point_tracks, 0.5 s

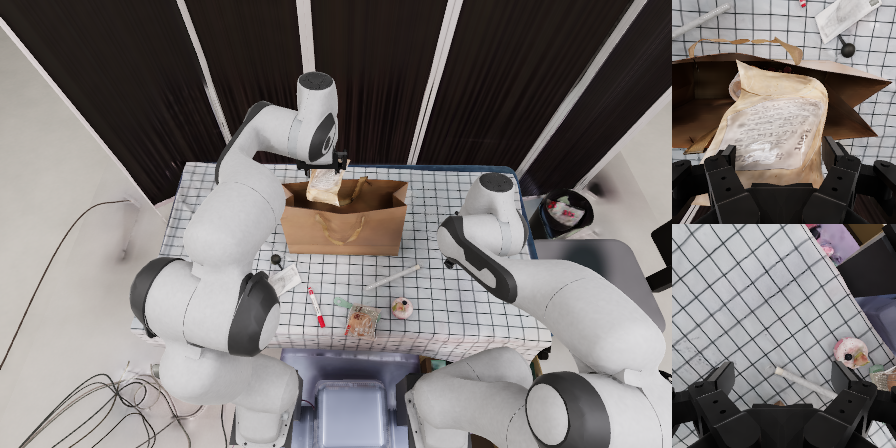R 352 90 1032, 3 55 83, -64 65 -41, 85. L -38 -144 1010, 1 45 90, -100 -1 1, 68. Camera 1182, -1 -50 -86
0: (469.0, 233.3, 0.932)
1: (466.4, 243.1, 1.053)
2: (448.0, 267.9, 1.011)
10: (320.6, 146.3, 0.903)
11: (307.1, 173.3, 1.011)
12: (338.0, 173.5, 1.010)

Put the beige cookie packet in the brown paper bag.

0: (468.9, 233.3, 0.932)
1: (466.3, 243.0, 1.053)
2: (448.0, 267.9, 1.011)
10: (321.8, 167.7, 0.971)
11: (315.6, 190.8, 1.078)
12: (331.4, 190.9, 1.078)
